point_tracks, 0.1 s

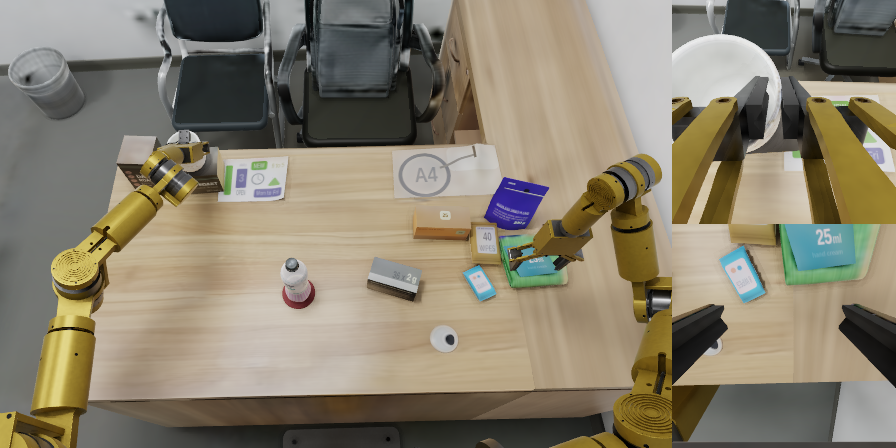R 473 105 1197, 2 43 90, 100 -1 -2, 91. L -382 -219 1399, -1 -26 97, 100 -4 0, 11. Camera 1324, -2 -45 -89
0: (551.4, 248.4, 1.089)
1: (509.8, 267.9, 1.198)
2: (556.5, 267.4, 1.196)
10: (187.7, 150.6, 1.283)
11: (205.1, 145.5, 1.399)
12: (194.2, 146.0, 1.399)

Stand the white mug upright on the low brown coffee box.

0: (551.5, 248.4, 1.089)
1: (509.8, 267.8, 1.198)
2: (556.5, 267.4, 1.196)
10: (188.0, 151.2, 1.285)
11: (203.4, 146.1, 1.401)
12: (196.3, 146.4, 1.401)
